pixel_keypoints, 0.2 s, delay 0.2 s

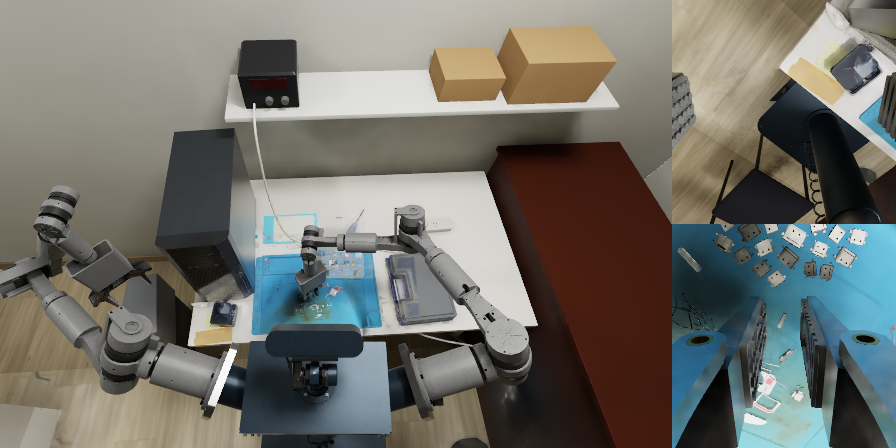R -83 252 1289, -2 52 86, 83 -47 30, 17. L -540 181 952, 2 55 84, 73 -58 36, 81. Camera 1243, 2 -51 -86

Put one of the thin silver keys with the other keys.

R476586503474608504481602502 L274572500316584500281620500
